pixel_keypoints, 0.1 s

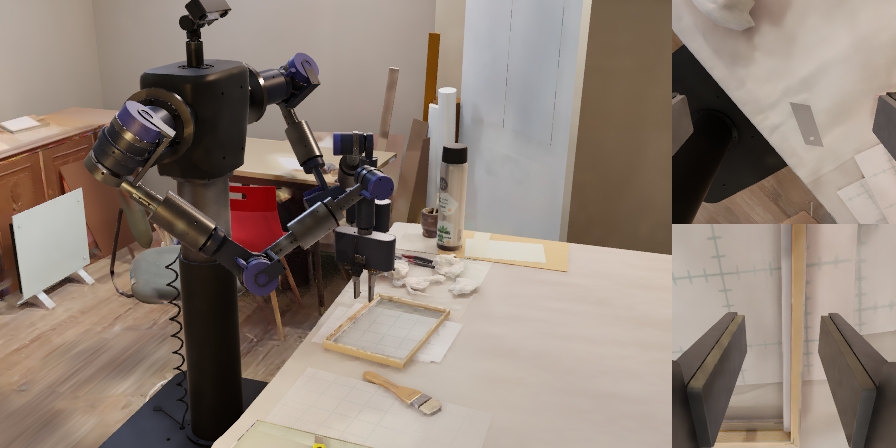R 71 180 1883, 0 94 34, -87 -17 46, 31. L 84 80 2036, -1 93 36, 59 29 -75, 80. Camera 876, 0 -94 -34

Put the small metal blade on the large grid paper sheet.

R525531521534598521517592521 L539476514545546513531526518
